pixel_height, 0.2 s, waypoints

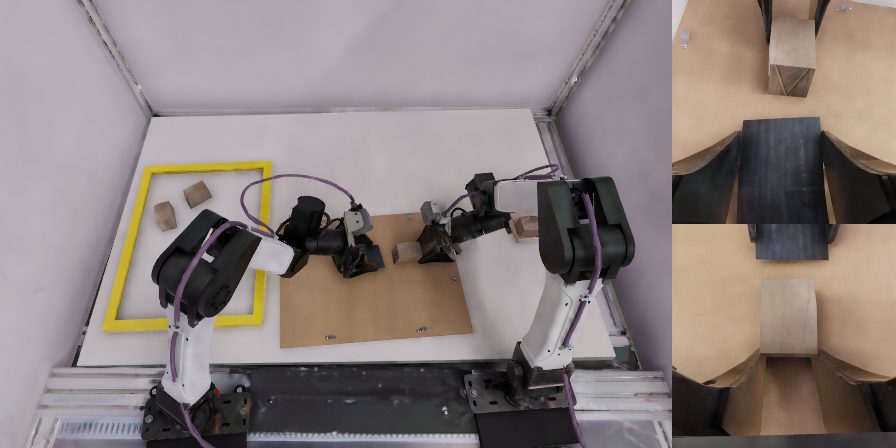R 173 834 419, -87 48 -12, -14 0 99, 38. L 59 830 412, 94 33 11, 15 -10 -98, 65. Camera 856, -2 86 51, 100 3 0

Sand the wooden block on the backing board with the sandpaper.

R421252019499501501462 L376246065510499493459
